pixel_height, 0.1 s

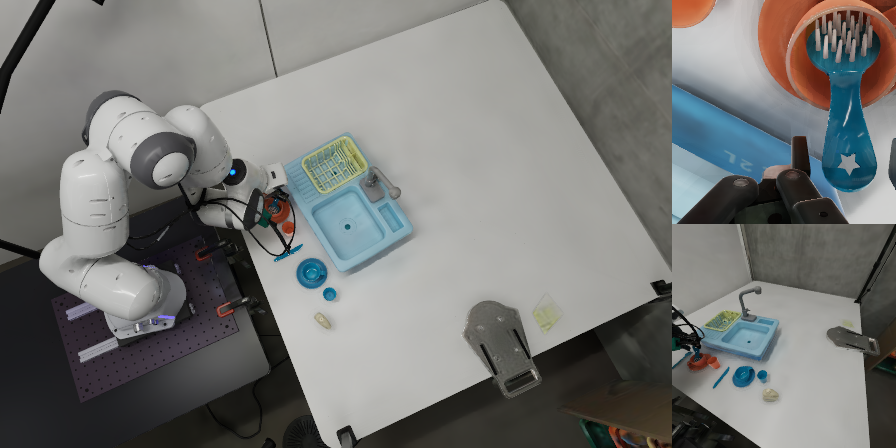R -186 1368 488, 18 97 18, -87 7 48, 45. Camera 1449, 0 96 27, 100 0 0

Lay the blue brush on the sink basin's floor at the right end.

R277193068500500500499
